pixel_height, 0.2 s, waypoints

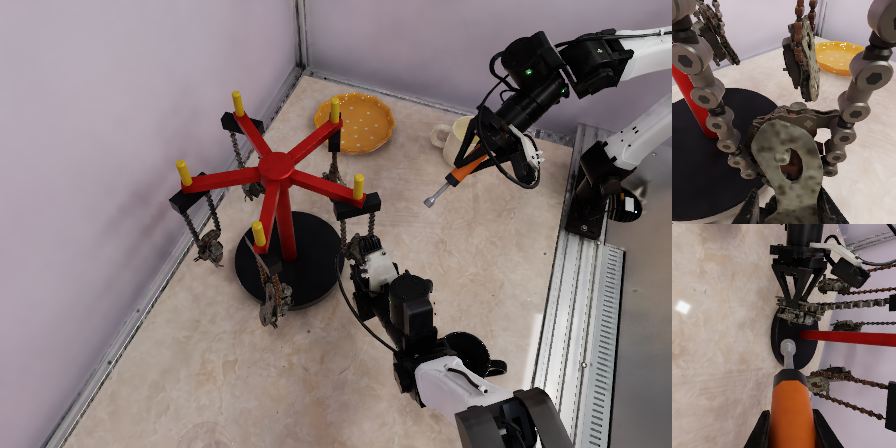R 223 647 550, -67 62 -41, -65 -76 -9, 24. L 52 777 424, -37 33 87, 91 -6 41, 35. Camera 885, 0 83 55, 100 0 0

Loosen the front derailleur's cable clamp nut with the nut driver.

R465165238467529481476 L367270112500500500520
